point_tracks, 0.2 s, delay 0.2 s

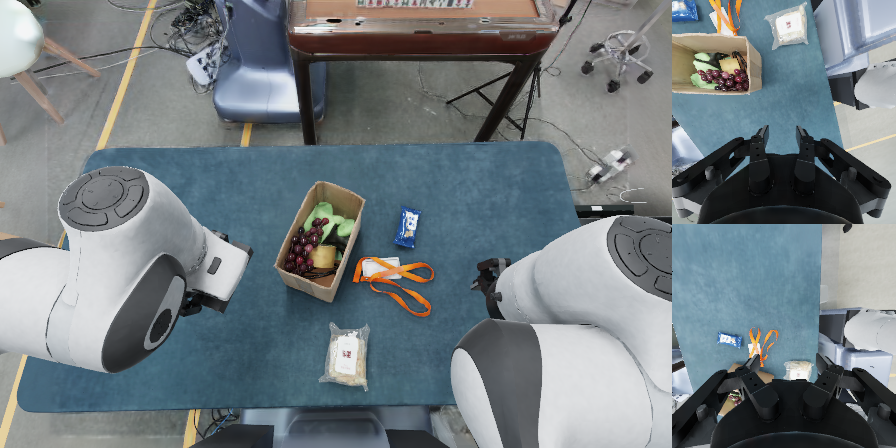R 231 146 546, 1 38 92, -1 92 -38, 85. L -209 101 593, -5 38 92, -35 86 -37, 43. Camera 880, 0 -39 -92
0: (518.5, 304.0, 0.435)
1: (477.2, 283.7, 0.566)
2: (487.3, 352.0, 0.526)
10: (190.3, 263.8, 0.482)
11: (205.2, 300.2, 0.581)
12: (222.9, 266.5, 0.604)

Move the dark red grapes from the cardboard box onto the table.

10: (224.8, 245.1, 0.512)
11: (228.0, 281.8, 0.610)
12: (249.6, 253.1, 0.634)
